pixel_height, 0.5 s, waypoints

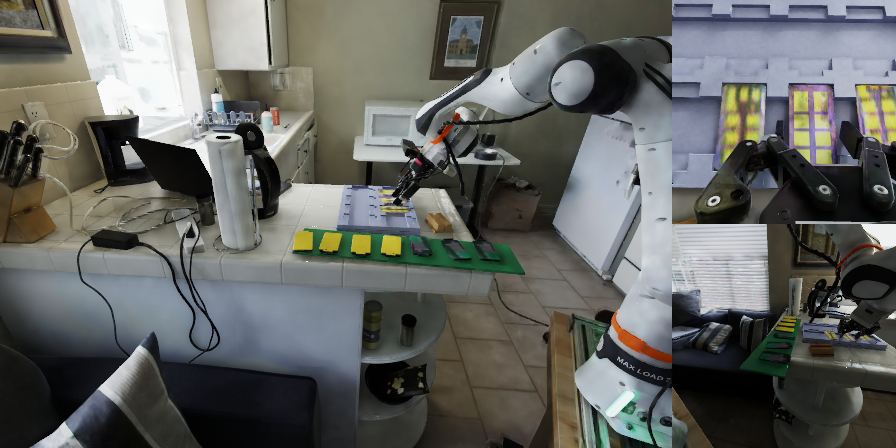R 206 432 1041, -57 82 4, 8 1 100, 64. Camera 460, 0 45 89, 100 -1 0

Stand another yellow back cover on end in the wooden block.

R396199029500500500444
